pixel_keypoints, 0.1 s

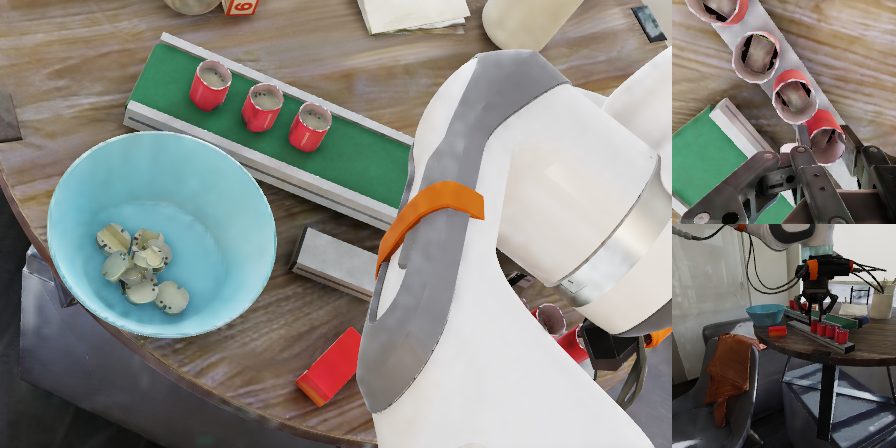R 116 59 790, -31 43 85, -75 44 -49, 28. Camera 711, 31 -43 -85

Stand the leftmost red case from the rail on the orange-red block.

R702514499642594490626610508
